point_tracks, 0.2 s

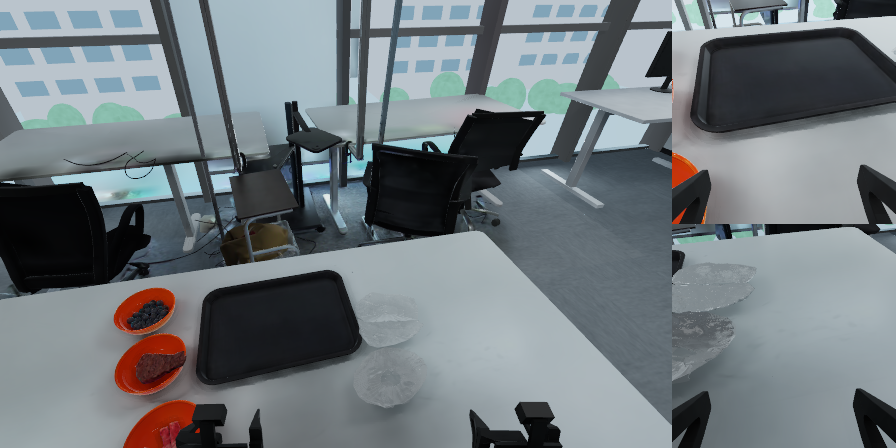R 295 351 602, -1 -22 97, 100 2 2, 89. L -188 352 603, -1 -24 97, 100 -2 0, 89. Base. Camera 774, 0 -81 -58
0: (538.4, 482.3, 0.485)
1: (468.6, 417.1, 0.601)
2: (528.1, 417.7, 0.603)
10: (208.2, 483.8, 0.487)
11: (262.4, 417.2, 0.603)
12: (202.4, 418.5, 0.603)
base: (0.000, 0.000, 0.000)

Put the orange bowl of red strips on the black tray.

0: (538.4, 482.5, 0.486)
1: (468.6, 417.1, 0.602)
2: (528.1, 417.7, 0.603)
10: (208.2, 483.9, 0.487)
11: (262.4, 417.2, 0.604)
12: (202.5, 418.6, 0.603)
base: (0.009, -0.002, -0.006)
